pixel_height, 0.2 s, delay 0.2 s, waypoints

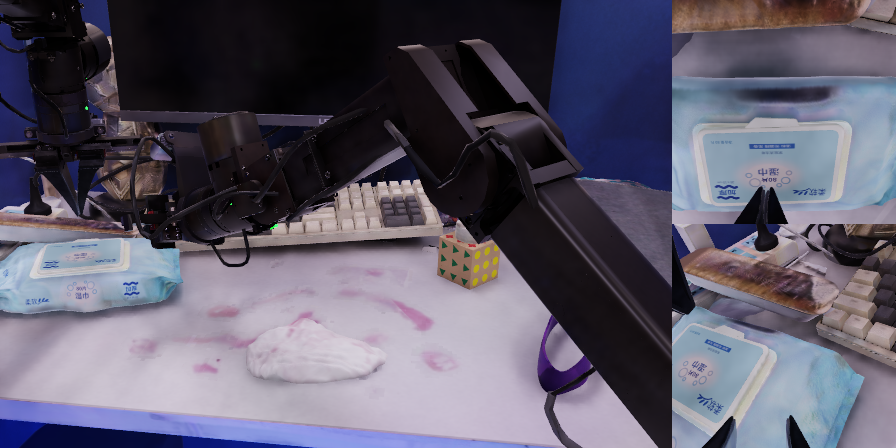R -214 311 760, -71 41 57, 69 24 68, 25. L -314 287 780, -2 100 7, 97 0 25, 0. Camera 400, 0 37 93, 100 0 0

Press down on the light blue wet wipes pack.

R150244065499500499499 L079206112500500500500
